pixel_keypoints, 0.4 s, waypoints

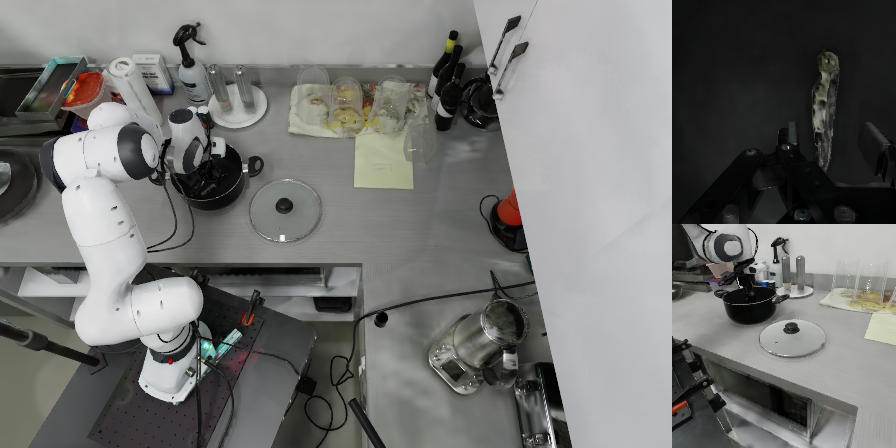R -433 -152 1531, 0 45 89, -79 -55 28, 48. Camera 1332, 0 -45 -89

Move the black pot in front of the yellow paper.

R351367441368408446355395445
